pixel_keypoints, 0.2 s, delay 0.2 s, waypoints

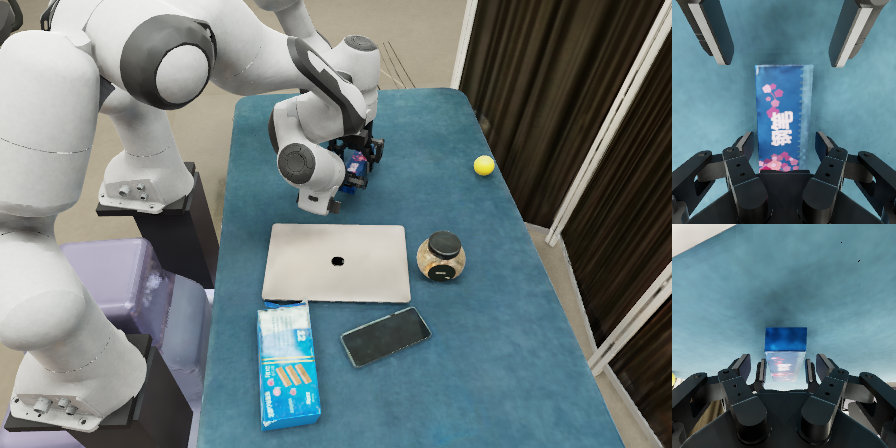R 19 -109 1165, 27 -1 96, -93 -28 25, 71. L 48 -152 1242, -1 67 74, -93 -27 24, 67. Camera 847, 0 -67 -74

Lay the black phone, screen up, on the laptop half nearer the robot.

R494431453529455455488434460 L521353501506406499532415502
